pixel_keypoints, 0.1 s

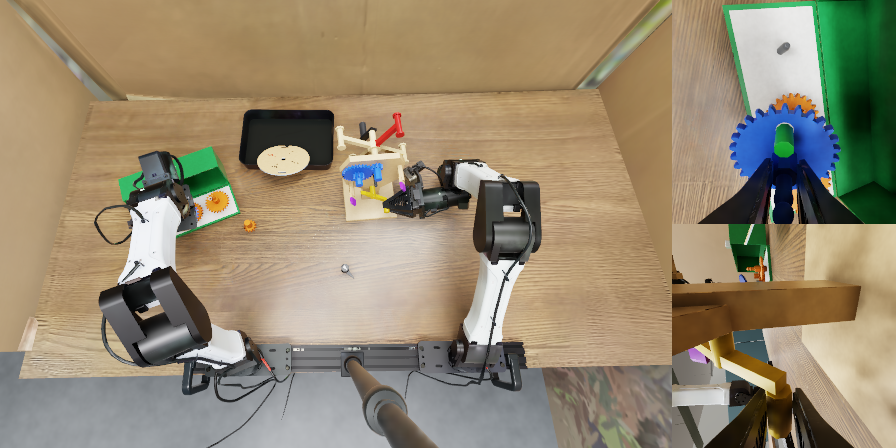R 133 -47 893, -97 15 20, 24 30 92, 14. L -379 -27 848, -31 10 95, -21 -98 3, 16. Camera 893, -1 -33 -94

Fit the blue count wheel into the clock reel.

R598462500550471508552476493 L356482489353477482353491484
